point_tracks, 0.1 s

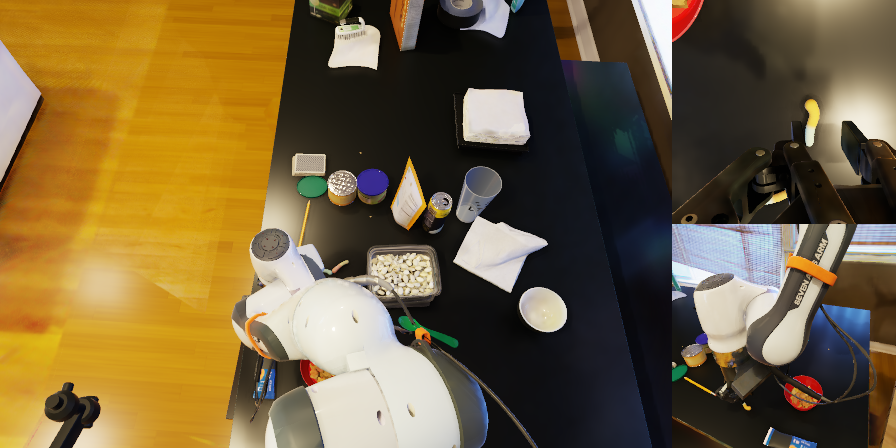R -112 180 1098, 1 43 90, -94 -29 15, 32. Camera 1138, 0 -46 -89
0: (284.4, 282.6, 0.990)
1: (299.9, 301.2, 1.094)
2: (280.1, 294.5, 1.102)

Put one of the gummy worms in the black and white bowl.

0: (286.3, 276.5, 1.001)
1: (300.9, 297.1, 1.104)
2: (281.4, 290.2, 1.112)
